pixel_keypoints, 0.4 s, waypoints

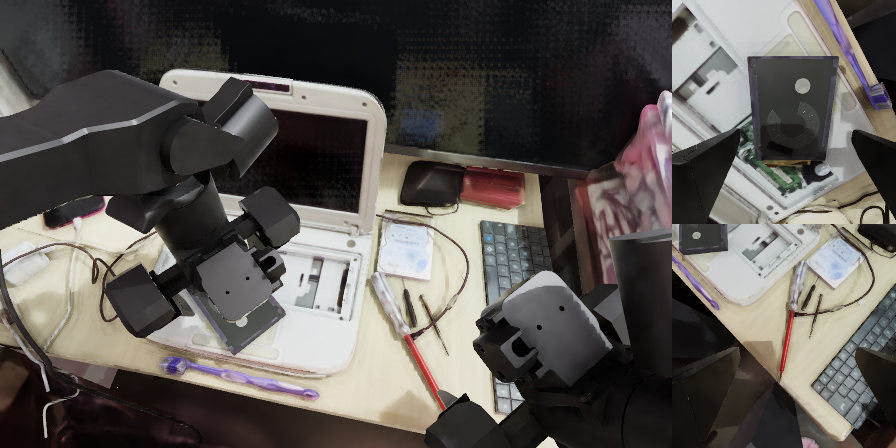R 129 123 344, -27 11 96, 82 -49 29, 85. L -127 68 460, -2 53 84, -76 53 -36, 86. Camera 500, 0 -53 -85

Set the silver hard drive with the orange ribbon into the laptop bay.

R783786500602774498694661502 L374530574360647559434567555
